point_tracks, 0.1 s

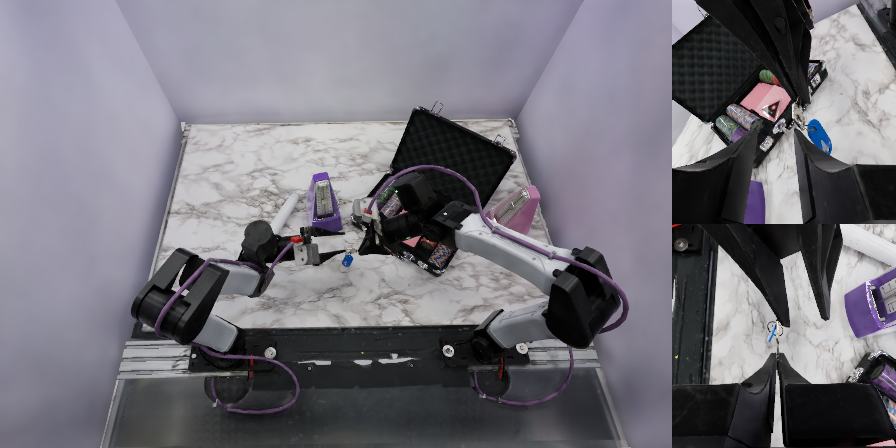R 61 60 867, -84 32 45, -5 -85 52, 2. L 12 44 876, 99 -10 4, 11 99 -4, 35. Camera 941, 0 -50 -87
0: (409.2, 234.1, 0.813)
1: (362.3, 253.8, 0.861)
2: (361.6, 245.6, 0.873)
10: (290.7, 248.1, 0.872)
11: (342.3, 254.2, 0.875)
12: (339.9, 231.2, 0.877)

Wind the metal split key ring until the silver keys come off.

0: (408.9, 233.1, 0.811)
1: (361.6, 251.5, 0.860)
2: (360.9, 243.9, 0.870)
10: (291.7, 254.1, 0.873)
11: (342.7, 263.5, 0.879)
12: (341.9, 240.5, 0.874)
